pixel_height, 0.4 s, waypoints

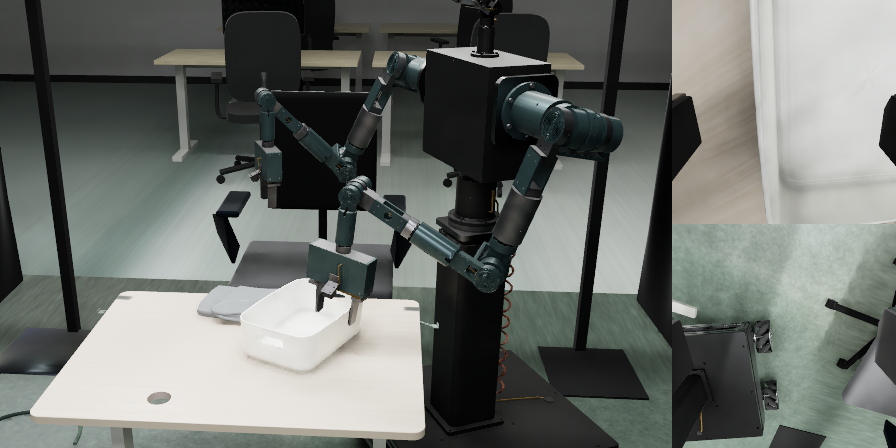R -195 712 2163, -2 100 0, -31 0 95, 80. L -1 804 1621, -10 99 6, -84 -12 52, 80. Camera 909, 0 34 94, 100 0 0

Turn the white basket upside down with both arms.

R268198198 L337322079500499499439
